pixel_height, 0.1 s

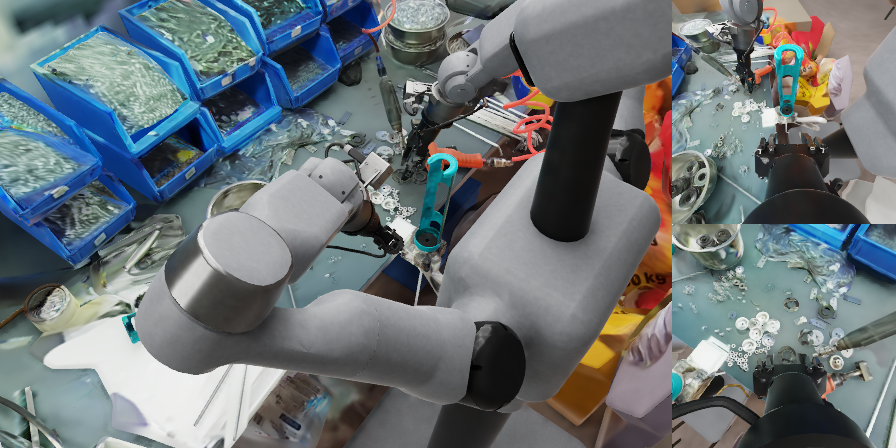R 159 994 968, -31 95 2, 9 1 100, 57. L 98 852 652, 39 85 36, 68 0 -74, 54. Camera 1016, 0 78 63, 100 0 0

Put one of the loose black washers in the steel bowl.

R402173012500500500497 L389240164500500500501
